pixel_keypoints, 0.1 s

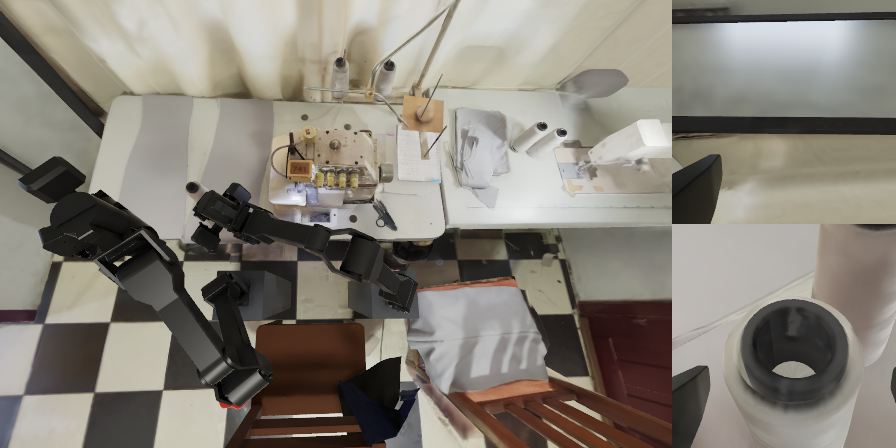R -353 -33 756, -75 -17 64, 46 -83 32, 73. L -478 -69 471, -84 -51 20, 6 -45 -89, 71. Camera 812, 5 -26 -96

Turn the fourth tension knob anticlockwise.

R404495449372503455391465454 L276493500210420506250462496
